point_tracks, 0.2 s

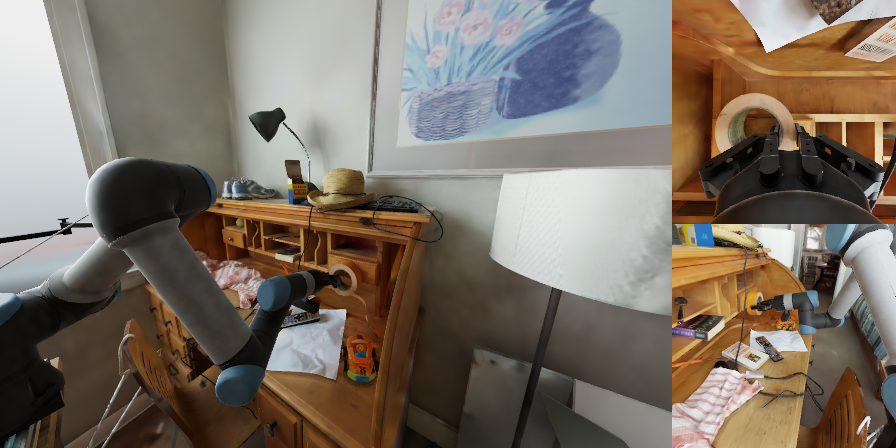R -15 195 704, 50 9 86, -86 -10 50, 22. Camera 509, 0 -98 -21
0: (312.6, 281.8, 0.601)
1: (336.7, 277.5, 0.694)
2: (327.2, 274.8, 0.715)

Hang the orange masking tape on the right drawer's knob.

0: (313.0, 282.8, 0.603)
1: (334.5, 277.6, 0.701)
2: (330.0, 276.3, 0.711)
